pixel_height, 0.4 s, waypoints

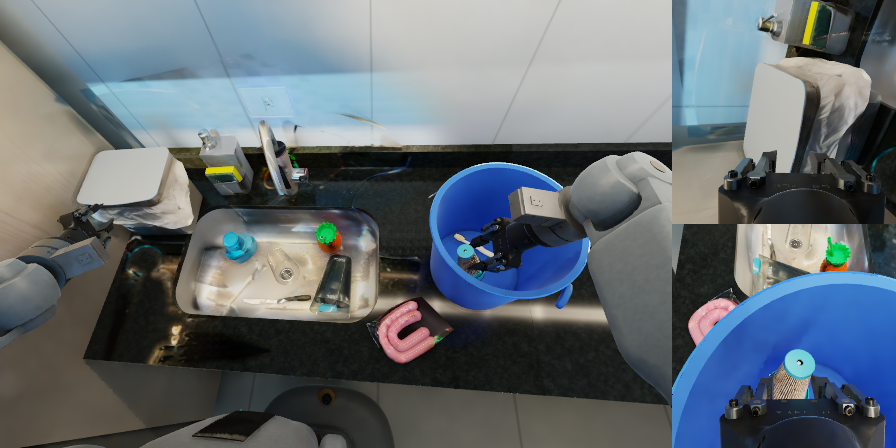R 207 658 244, -37 93 7, 8 -5 100, 40. L -565 576 348, -25 57 78, 18 82 -55, 37. Camera 842, -9 89 45, 99 10 0

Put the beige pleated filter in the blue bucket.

R465268123496500510460 L106214265500500500499
